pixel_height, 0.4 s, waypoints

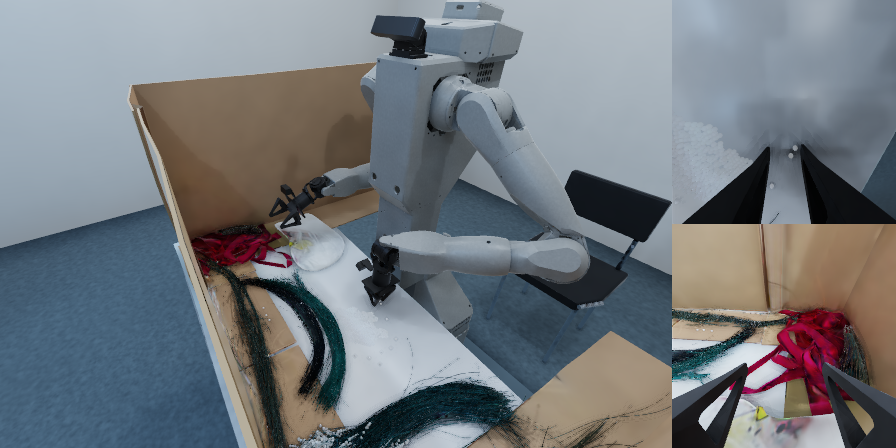R -223 688 1032, -76 37 -54, -58 0 82, 89. L 137 807 738, -3 100 1, 83 2 56, 35. Camera 821, 0 56 83, 100 0 0

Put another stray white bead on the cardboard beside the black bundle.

R277220133500500500499 L378300012500500500498
